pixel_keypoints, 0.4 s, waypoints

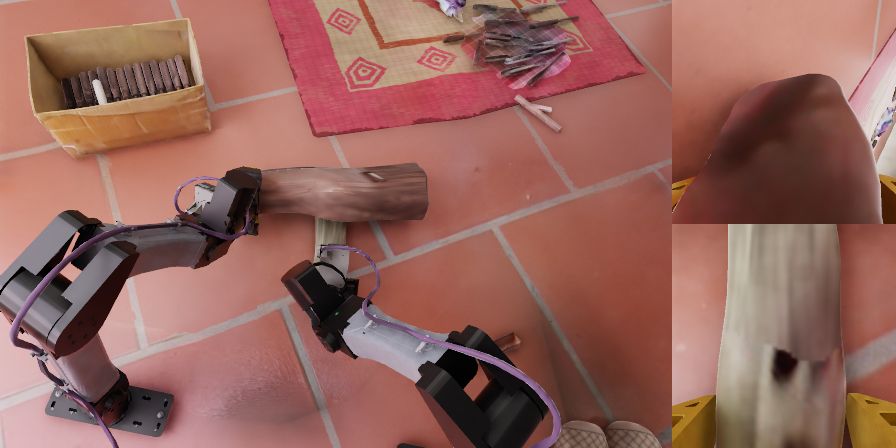R -17 118 881, -3 -22 97, 99 10 6, 61. L -174 -60 906, 12 -40 91, 12 -90 -41, 76. Camera 865, 11 -44 -89

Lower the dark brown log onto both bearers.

R493624500479587502507591500 L408444424429395443421435427
